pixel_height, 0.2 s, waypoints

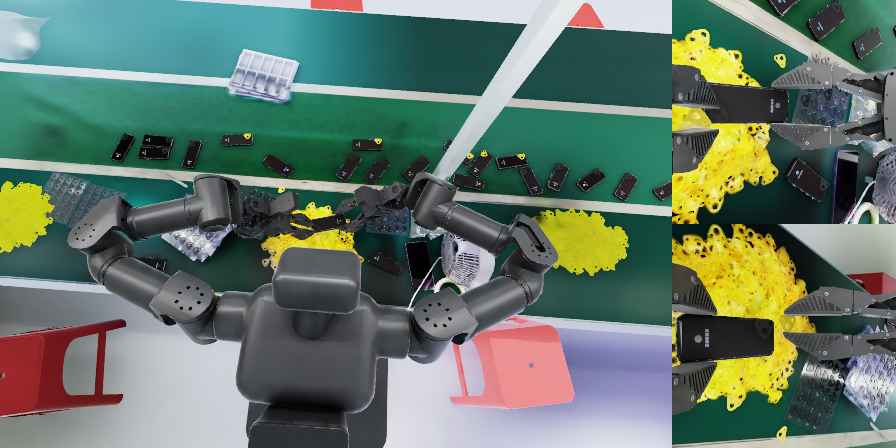R 29 1078 347, -66 74 -12, -18 0 98, 46. L -70 1054 312, 58 81 8, 18 -2 -98, 20. Camera 1178, 1 96 30, 100 -1 0

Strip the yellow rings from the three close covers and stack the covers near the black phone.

R341221099500500500454 L306226137502500500497
